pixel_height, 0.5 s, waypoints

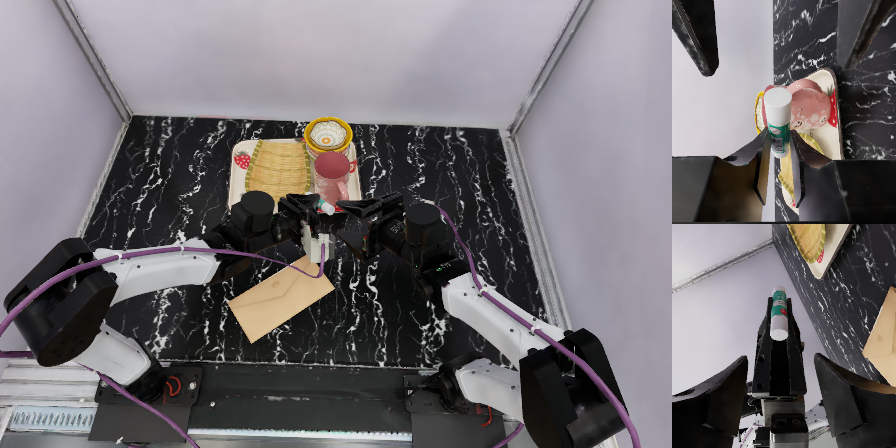R 34 678 423, -63 33 71, 2 92 -40, 66. L -26 701 475, 78 29 56, -1 89 -45, 18. Camera 870, 2 86 52, 100 -2 0

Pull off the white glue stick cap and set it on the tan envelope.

R338210188500499500499 L316203169500500500482
